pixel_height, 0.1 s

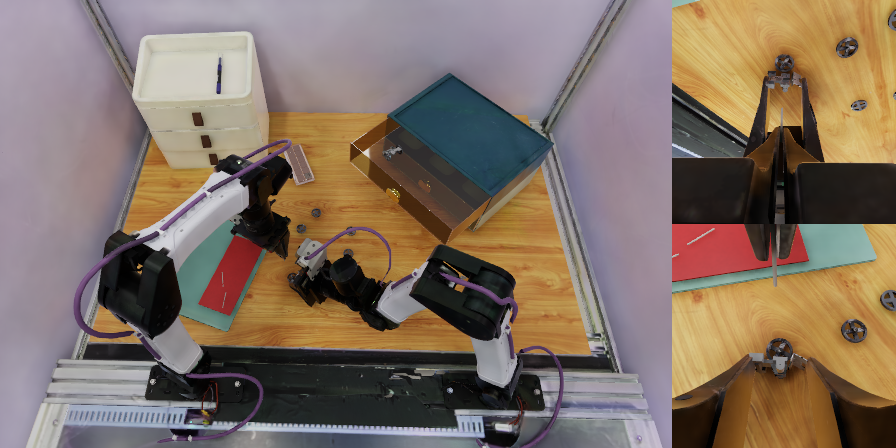R -95 926 401, -81 33 48, 51 -1 86, 44. L -128 832 419, 0 100 1, 53 -1 85, 0. Camera 957, -1 86 51, 100 1 0

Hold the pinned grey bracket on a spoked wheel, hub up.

R290269057504501510493 L280252125500500500499
